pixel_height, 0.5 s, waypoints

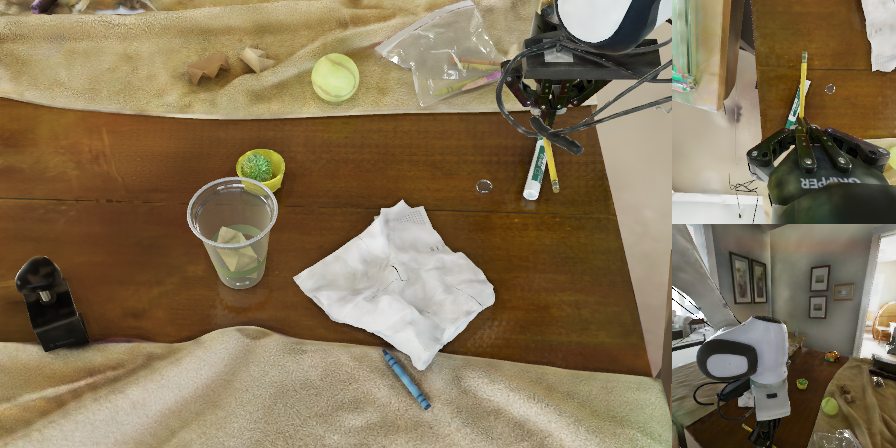R 256 715 745, 2 100 0, -100 2 2, 7. Camera 785, 0 78 63, 100 0 0

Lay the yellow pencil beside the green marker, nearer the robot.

R579152021500532502493
